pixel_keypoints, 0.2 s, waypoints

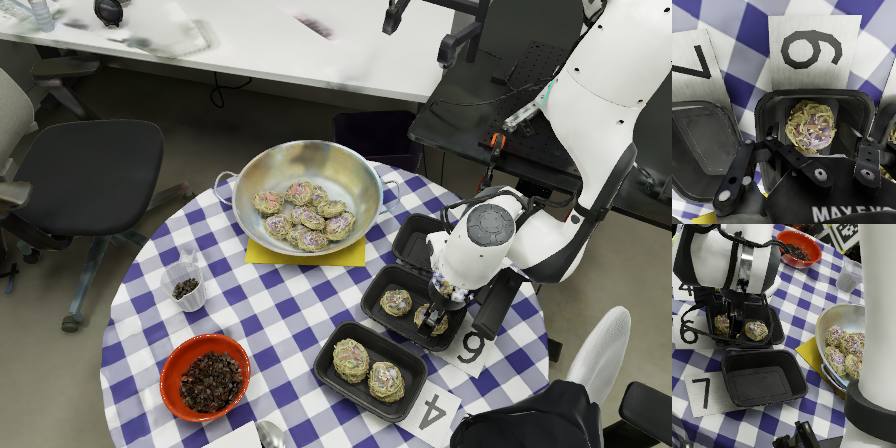R 193 187 1010, -9 55 83, -54 67 -50, 81. Camera 958, 0 -60 -80

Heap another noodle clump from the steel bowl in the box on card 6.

R615590478610601482587662478
